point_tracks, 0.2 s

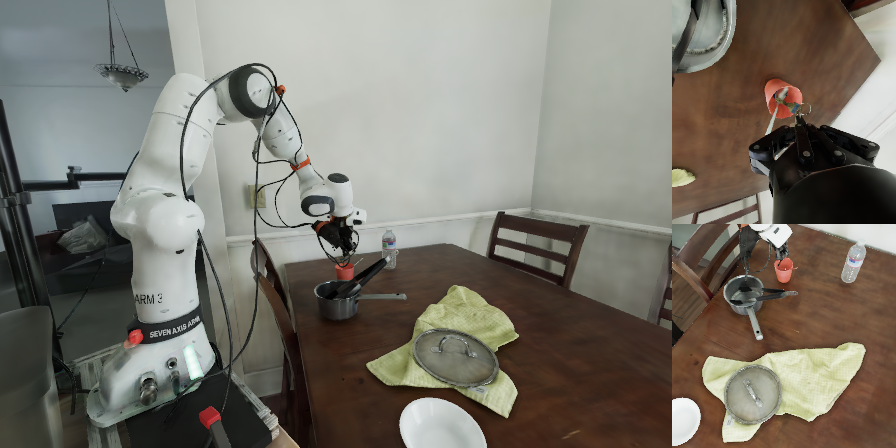R 38 118 1096, 9 79 61, -60 -45 66, 2. Camera 483, -4 -98 -21
0: (343.4, 230.4, 1.023)
1: (347.3, 254.8, 1.089)
2: (343.9, 252.0, 1.103)

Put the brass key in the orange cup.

0: (344.9, 234.4, 1.029)
1: (348.8, 257.9, 1.098)
2: (345.6, 255.4, 1.110)
